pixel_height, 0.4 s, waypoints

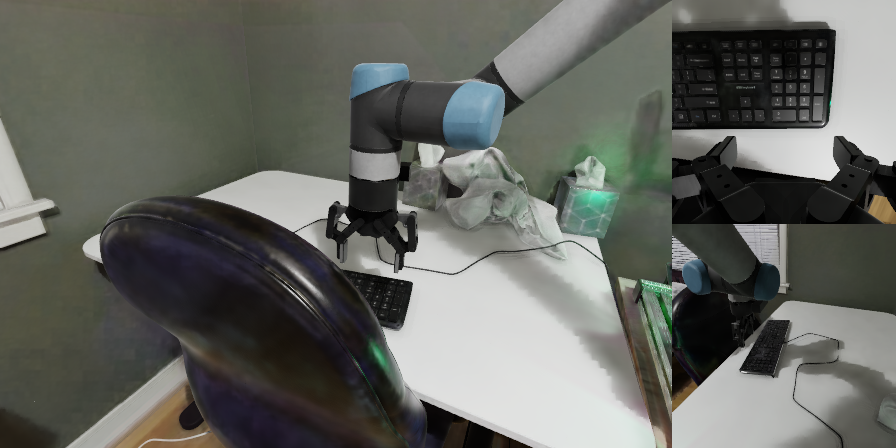R 56 309 504, 0 100 0, 94 0 -33, 85. Camera 429, 0 43 90, 100 0 0

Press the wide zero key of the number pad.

done
